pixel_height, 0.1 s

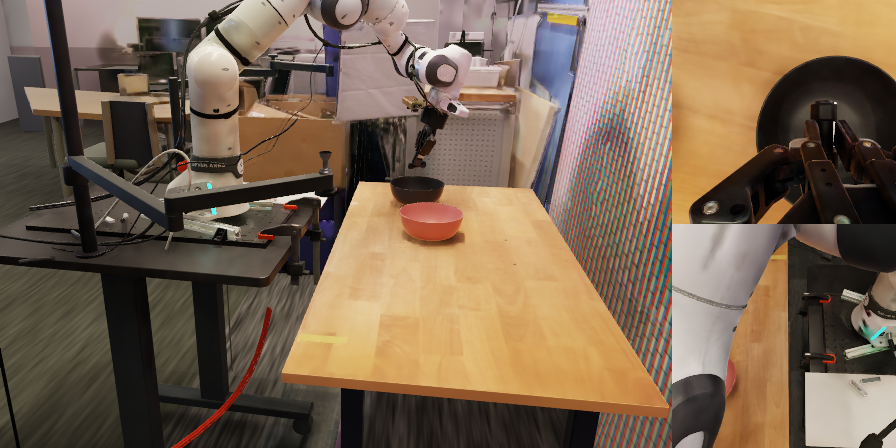R 248 411 1719, -33 94 -3, -8 0 100, 14. Camera 553, 0 34 94, 100 0 0

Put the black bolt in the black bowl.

R417166126500500500486
